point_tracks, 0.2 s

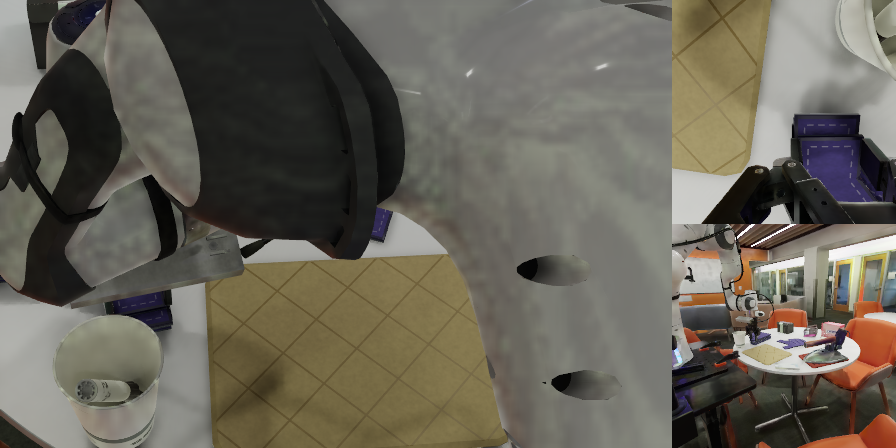R -184 68 977, -8 60 79, -95 18 -24, 49. Camera 871, 8 -61 -79
0: (127.1, 218.6, 0.882)
1: (174.0, 290.0, 0.985)
2: (99.5, 304.8, 0.969)

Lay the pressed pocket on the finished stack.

0: (130.2, 217.0, 0.877)
1: (156.1, 293.0, 0.976)
2: (124.5, 299.3, 0.969)
